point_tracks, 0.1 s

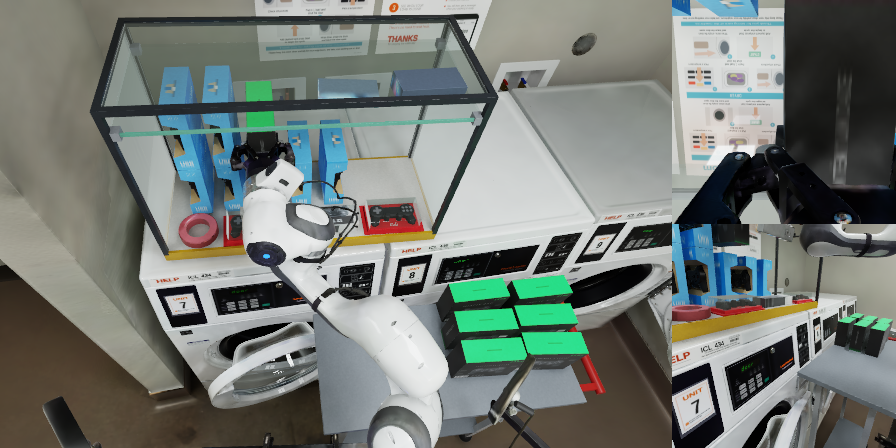R -171 -200 976, -14 -74 65, -99 8 -12, 60. Camera 1028, 7 -58 -81
0: (263.8, 172.4, 0.898)
1: (279.9, 137.3, 0.981)
2: (245.0, 139.1, 0.971)

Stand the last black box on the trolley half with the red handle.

0: (262.0, 190.0, 0.878)
1: (271.7, 154.6, 0.962)
2: (253.9, 155.0, 0.958)
